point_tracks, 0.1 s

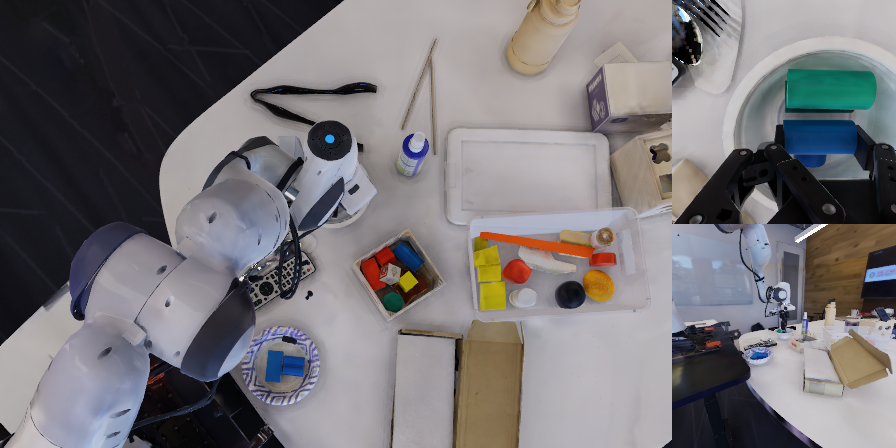R -7 -63 1419, 0 19 98, 7 -98 19, 60. Camera 1428, 0 -19 -98
0: (332.4, 176.9, 1.302)
1: (331.3, 211.8, 1.412)
2: (334.1, 173.3, 1.427)

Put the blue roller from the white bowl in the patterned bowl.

0: (328.2, 174.3, 1.229)
1: (327.9, 200.9, 1.343)
2: (329.4, 180.8, 1.350)
